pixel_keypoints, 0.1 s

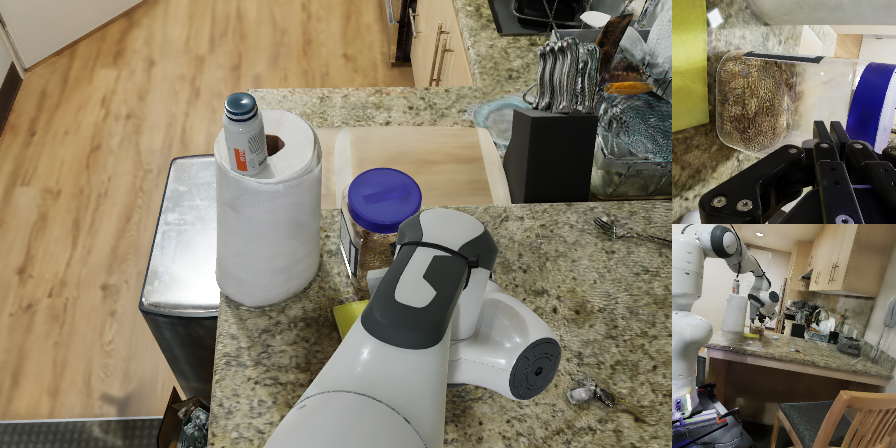R 93 38 923, -31 -31 90, -18 -91 -38, 7. Camera 903, 1 -61 -80

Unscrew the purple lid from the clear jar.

R599578500566537500564516501
